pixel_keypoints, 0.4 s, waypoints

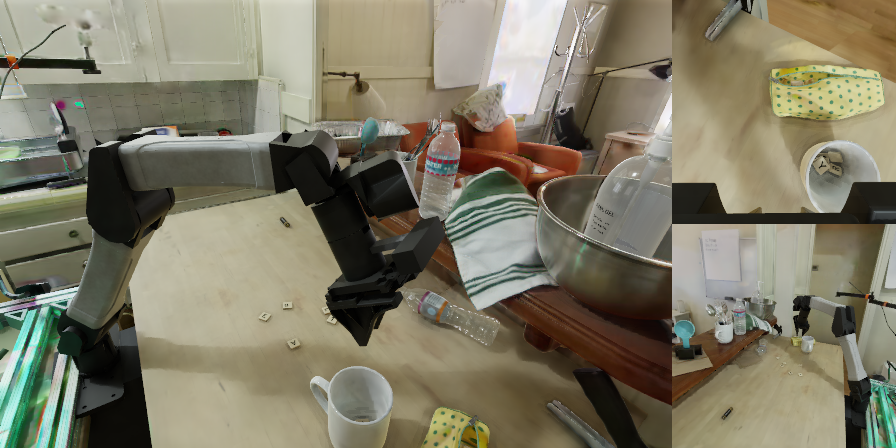R 42 148 476, 42 89 18, -51 39 -77, 34. Camera 488, 3 -88 -47

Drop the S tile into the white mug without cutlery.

R500547629529614672532645682
